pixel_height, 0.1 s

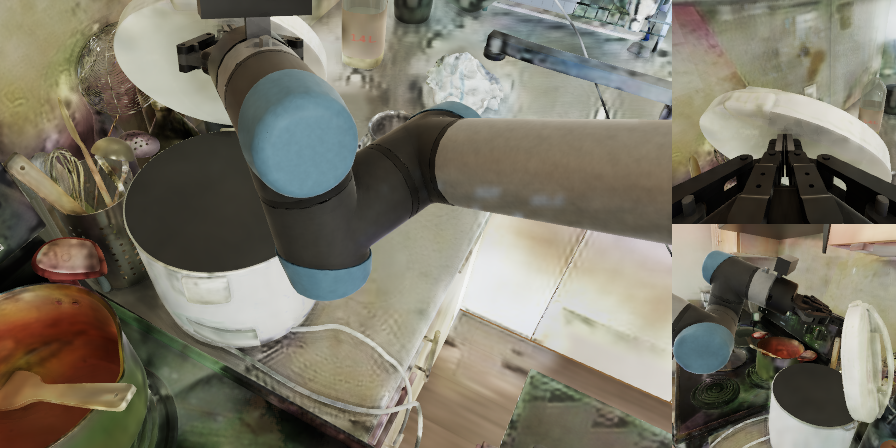R -113 326 549, -32 28 91, 95 12 29, 1. Camera 905, 0 75 66, 100 0 0

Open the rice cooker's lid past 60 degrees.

R232035580500500500499
